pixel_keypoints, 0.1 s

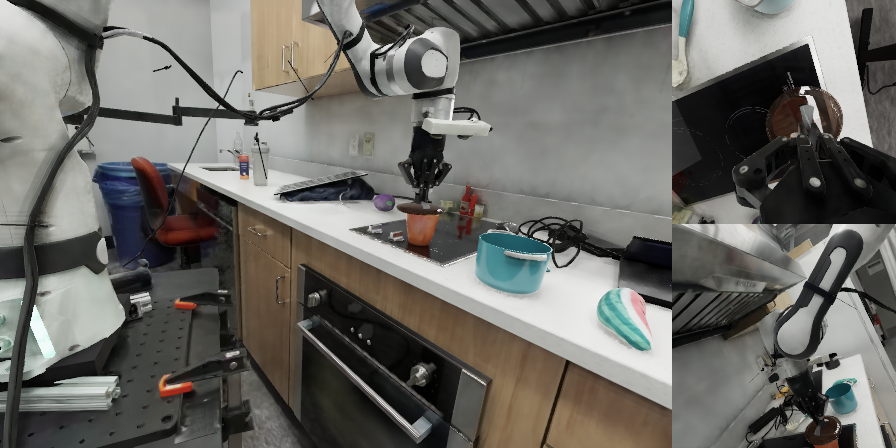R 203 -61 713, -4 96 27, -96 4 -29, 12. Camera 233, 5 -96 -26

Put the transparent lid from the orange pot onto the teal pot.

R599374465595454463588454467
